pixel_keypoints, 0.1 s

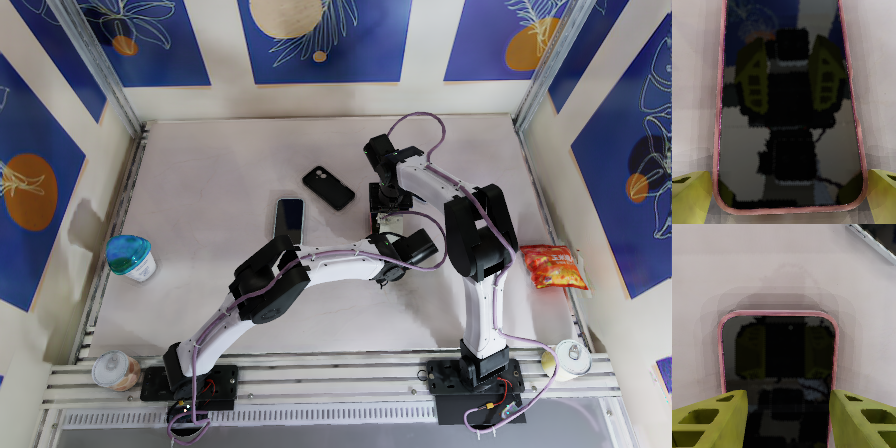R 133 -41 1068, 3 30 95, 100 -2 -3, 39. L 127 60 1045, 6 -17 98, 100 1 -5, 75. Camera 952, -1 -51 -86

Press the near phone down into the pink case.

R556449501541475501561475502 L552554501565537502533536501
